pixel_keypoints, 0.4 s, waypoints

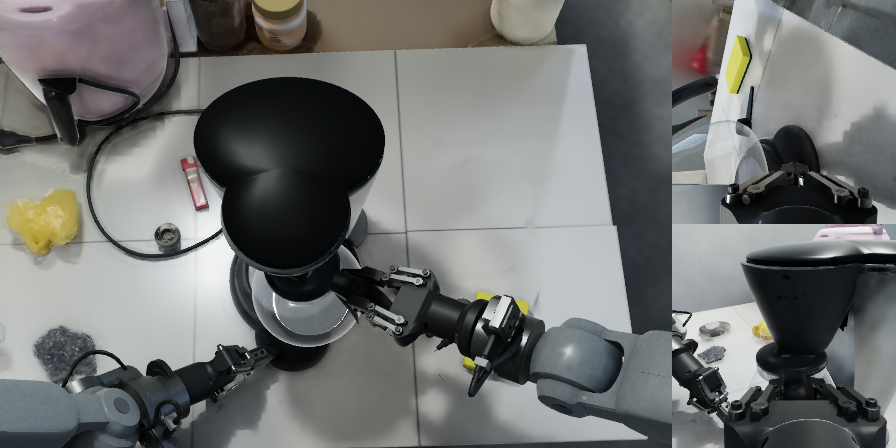R 10 73 1120, -83 -26 50, 45 -84 31, 28. L -79 173 1241, 73 -22 64, -41 61 68, 0. Camera 1244, 0 -35 -94

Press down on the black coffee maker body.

R593633499505599503512578495
